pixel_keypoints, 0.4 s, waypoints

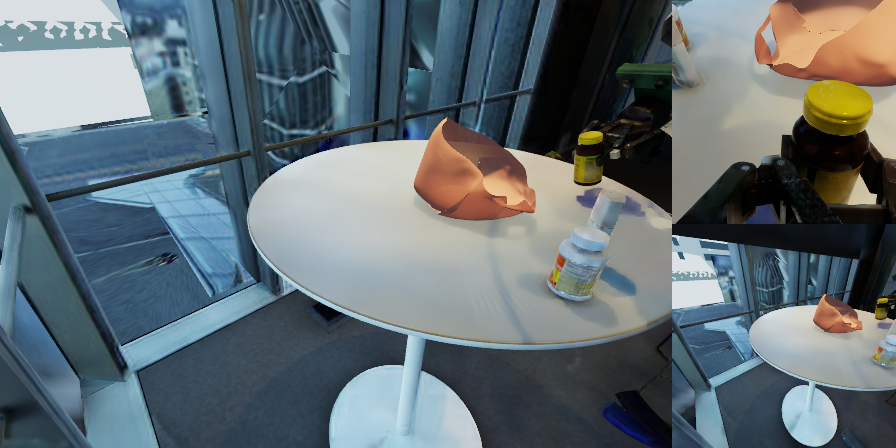R 533 -142 686, -80 60 5, -27 -43 86, 50. Camera 328, -3 -87 -50

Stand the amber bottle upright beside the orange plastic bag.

R779381582748415570734409516
